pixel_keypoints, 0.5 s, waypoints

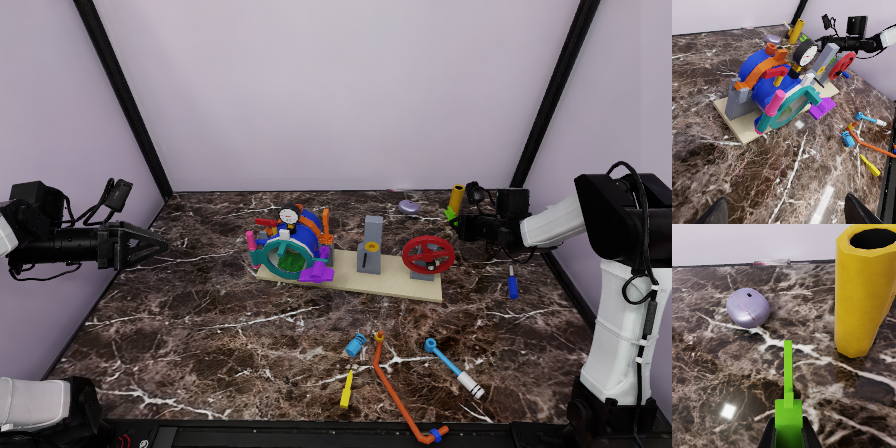R 325 -3 893, -36 -13 92, 93 -2 36, 13. L -330 35 610, 84 1 54, 54 15 -83, 71. Camera 634, -2 -76 -65

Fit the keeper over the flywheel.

R650485468609485468613490465 L243531500326535504322521496
